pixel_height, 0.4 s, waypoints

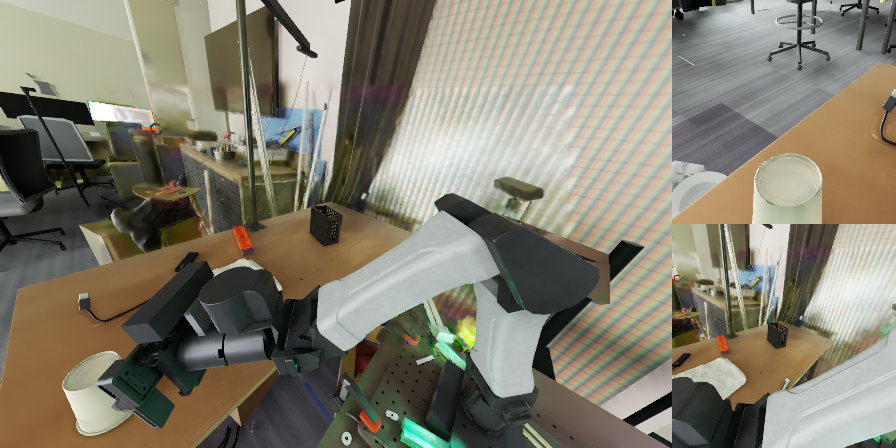R -228 337 152, -96 26 -4, -5 0 100, 74. Camera 438, 5 43 90, 99 -12 0

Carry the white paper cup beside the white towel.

R104367101500500515499
